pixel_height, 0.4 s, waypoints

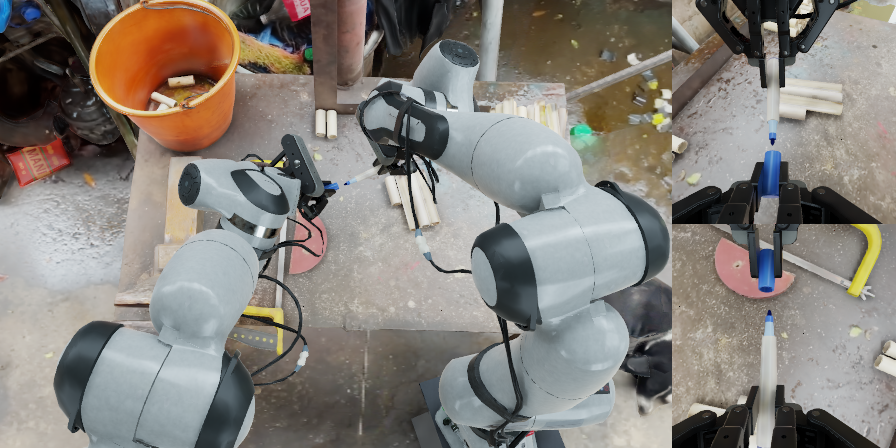R 92 1240 551, -30 94 -14, -42 0 91, 18. L -19 1233 498, 62 74 28, 40 1 -92, 17. Camera 1372, 0 95 32, 100 0 0

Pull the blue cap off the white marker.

R380166146499503504483 L327189139500500500483
